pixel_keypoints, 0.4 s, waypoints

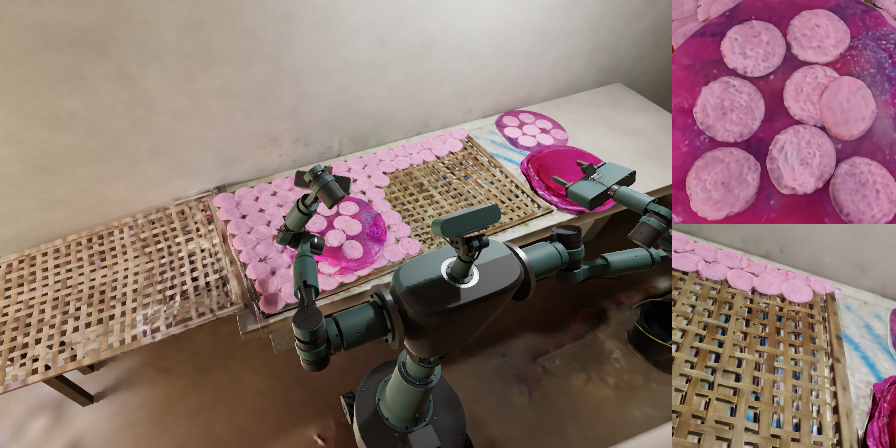R 694 -155 1172, -35 -47 81, 84 -54 5, 79. L -23 -110 1215, 11 3 99, 98 14 -11, 83. Camera 1182, 0 -65 -76

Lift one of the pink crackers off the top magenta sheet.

R767446500717436500745408500 L483453606502478591470477587
